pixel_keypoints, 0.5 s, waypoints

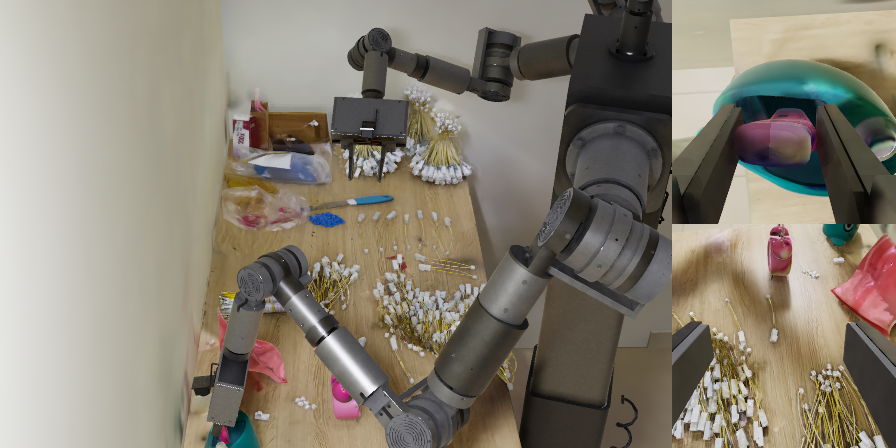R 58 -99 1994, -10 94 -33, -99 -7 10, 50. L -192 323 1649, -24 79 56, 4 -57 82, 27. Camera 1361, 0 -82 -58

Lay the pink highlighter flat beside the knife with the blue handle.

R534344500549428500511424500 L396644468382713468379736475
